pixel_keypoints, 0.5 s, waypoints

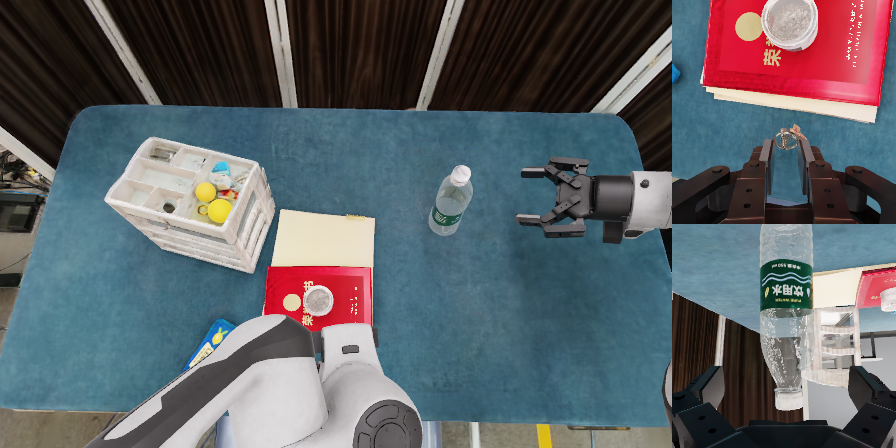R 331 -51 729, -89 -7 46, -26 89 -37, 85. L -12 241 684, -18 15 97, 98 -4 19, 17. Camera 859, 0 -35 -94

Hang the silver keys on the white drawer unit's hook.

R764460501688420501683496500 L442684448424661444412655442
